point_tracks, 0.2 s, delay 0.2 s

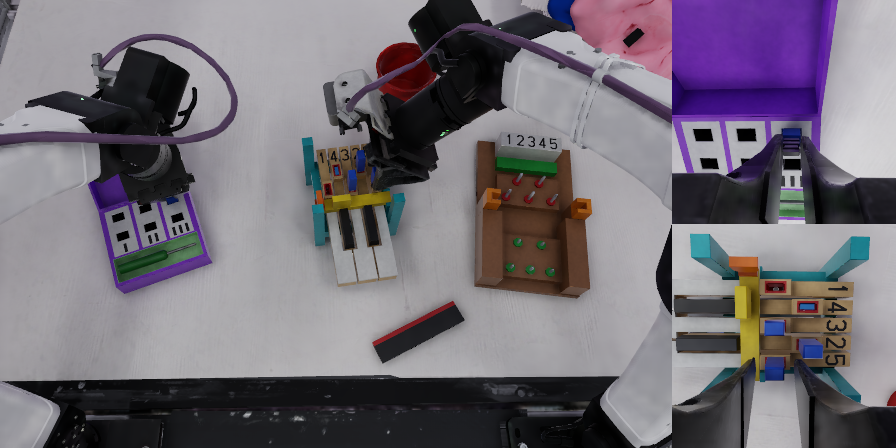R 51 -68 677, -68 38 62, -15 -91 39, 29. L -230 -48 717, -19 -1 98, 93 -31 18, 13. Camera 699, 1 -40 -92
0: (451.8, 124.4, 0.602)
1: (379.0, 188.0, 0.667)
2: (372.0, 154.9, 0.686)
10: (154.3, 183.6, 0.600)
11: (178.9, 185.4, 0.720)
12: (155.1, 192.7, 0.714)

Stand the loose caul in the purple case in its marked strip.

0: (451.8, 124.4, 0.602)
1: (378.8, 187.5, 0.668)
2: (372.1, 155.1, 0.686)
10: (154.2, 184.9, 0.600)
11: (184.4, 183.6, 0.722)
12: (149.7, 194.7, 0.714)
